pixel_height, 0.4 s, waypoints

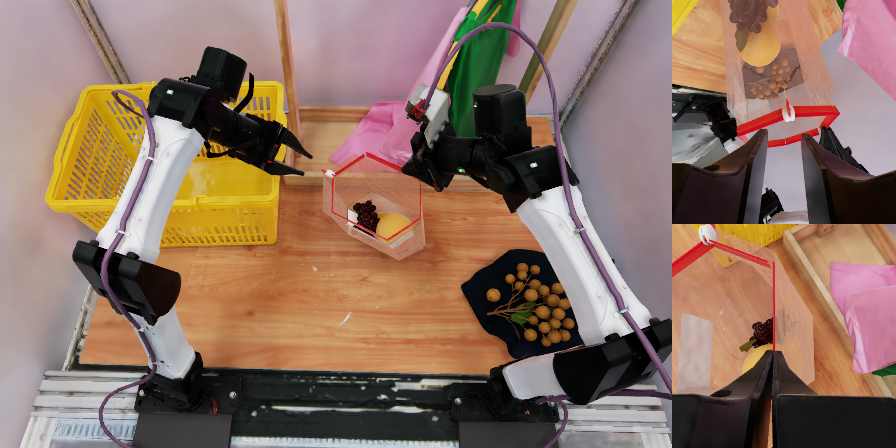R 113 640 488, -73 49 48, 52 -6 85, 1. L -72 644 503, 58 78 23, 43 -53 73, 29. Camera 971, -1 86 51, 100 1 0

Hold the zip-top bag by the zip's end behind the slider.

R407167331500500500499 L313168296500500500499
